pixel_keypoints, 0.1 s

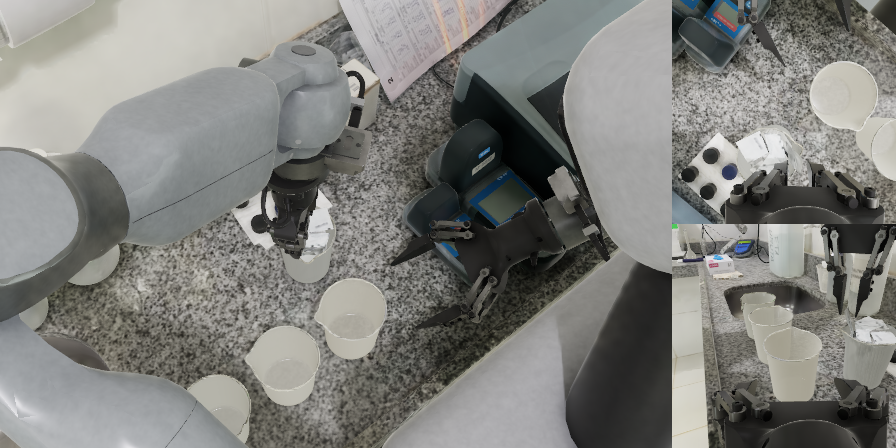R 87 85 1018, -85 46 25, -30 -83 47, 89. L -46 27 1009, 0 48 88, -20 86 -48, 23. Camera 1016, 0 -49 -87

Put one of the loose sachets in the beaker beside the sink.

R659539500588665499555545501 L460464506458565504467514506
